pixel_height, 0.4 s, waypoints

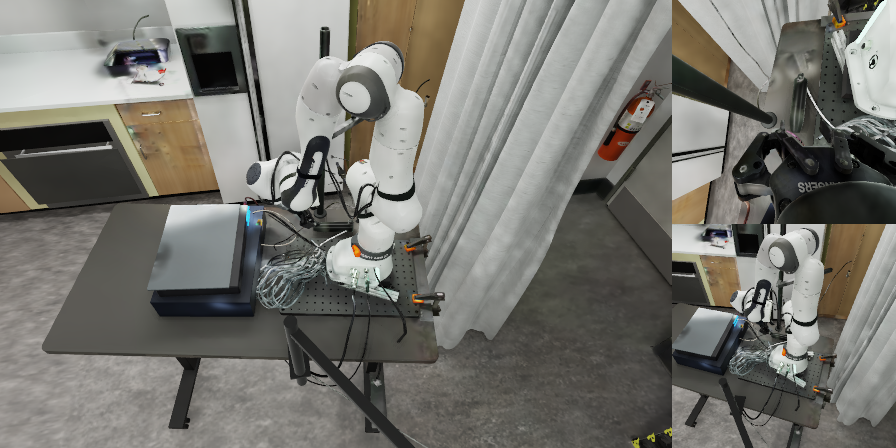R -71 1058 907, 48 84 26, 16 21 -97, 64. Camera 1155, 0 77 64, 100 0 0

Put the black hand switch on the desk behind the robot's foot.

R329226014500503501494
